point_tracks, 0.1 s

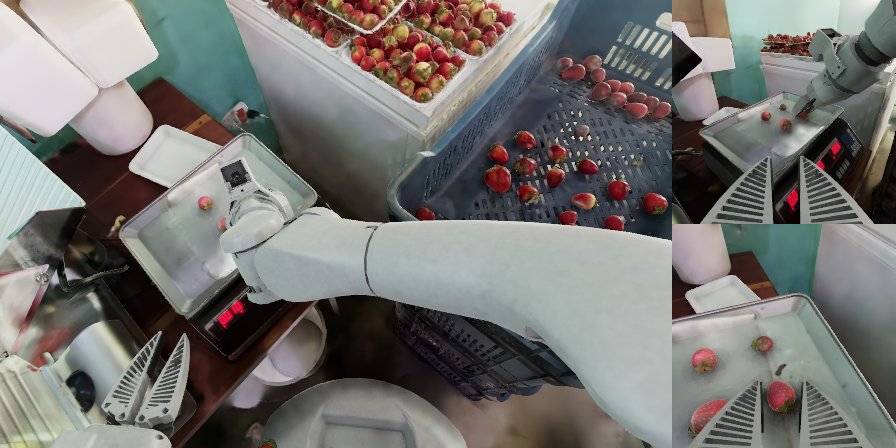R -152 -48 733, -22 -24 95, 90 -42 10, 41. L -234 171 544, 10 -66 74, 99 6 -9, 27. Camera 767, -9 -41 -91
0: (257.7, 212.3, 0.620)
1: (241.3, 205.7, 0.730)
2: (270.9, 192.4, 0.736)
10: (127.5, 436.3, 0.455)
11: (186.3, 346.5, 0.542)
12: (154.4, 343.8, 0.546)

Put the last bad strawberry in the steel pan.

0: (256.3, 210.0, 0.610)
1: (239.4, 203.9, 0.720)
2: (270.3, 190.1, 0.727)
10: (127.5, 436.1, 0.455)
11: (186.7, 346.5, 0.542)
12: (154.2, 343.7, 0.546)
